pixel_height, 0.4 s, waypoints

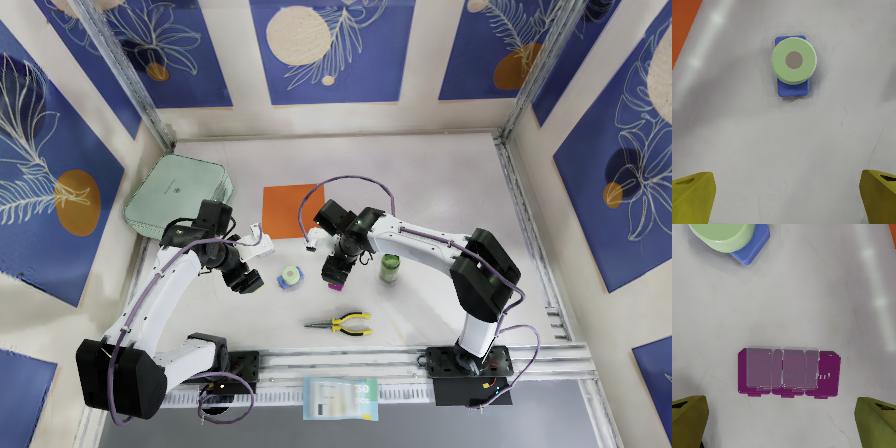R -23 869 397, -28 95 11, 33 -1 94, 73. L -227 820 360, 32 93 17, 50 -1 -87, 71. Camera 959, -2 86 51, 100 3 0

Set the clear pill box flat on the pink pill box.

R337261096500501499499 L252269139500500500501
